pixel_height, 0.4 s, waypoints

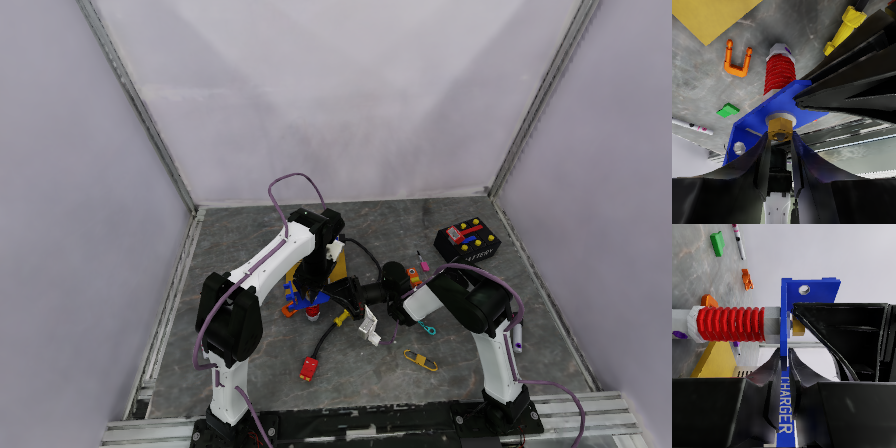R -38 767 419, -97 0 -24, 1 -100 -3, 6. L -81 746 400, -4 100 0, 89 3 -45, 22. Camera 893, -1 76 66, 100 2 0

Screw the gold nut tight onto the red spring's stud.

R326294126500497500494 L311293148503543501478
